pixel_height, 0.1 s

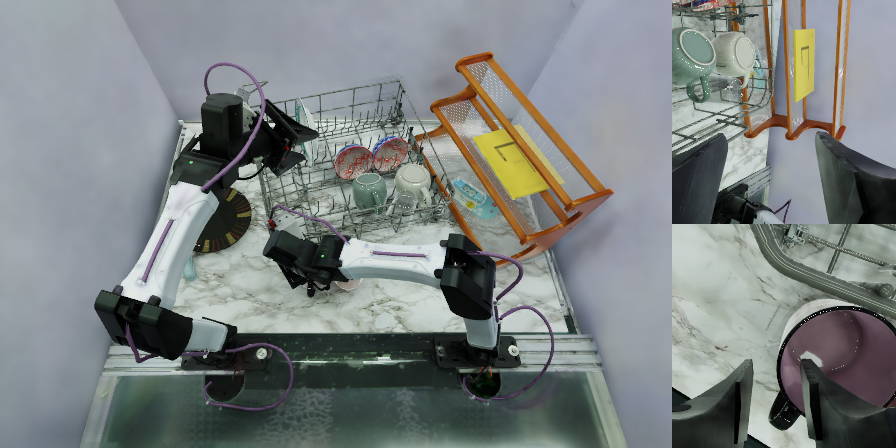R -89 848 349, -37 80 46, 80 2 60, 36. L -60 580 517, 60 39 69, 44 -89 12, 65. Camera 948, 1 87 49, 100 -1 0

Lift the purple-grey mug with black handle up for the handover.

R299273077500501497501 L305144369500501500501
